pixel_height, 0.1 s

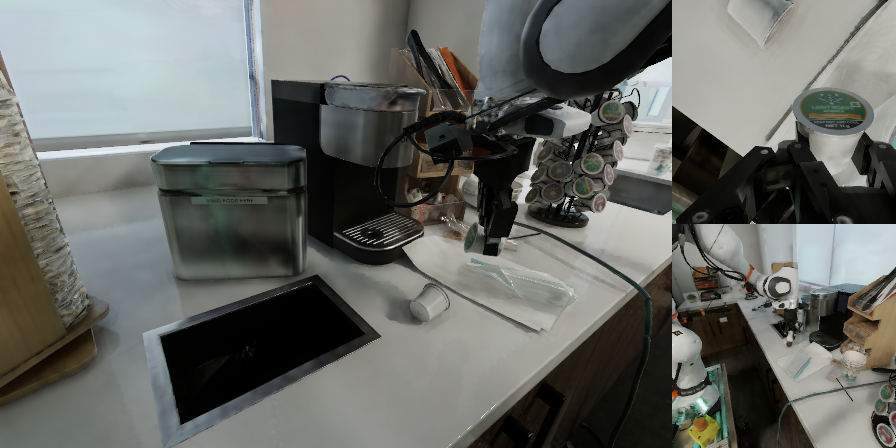R 246 234 443, 11 99 -2, 22 0 98, 34. Camera 351, 2 43 90, 100 -4 0

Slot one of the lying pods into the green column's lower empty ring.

R529226131499480498466
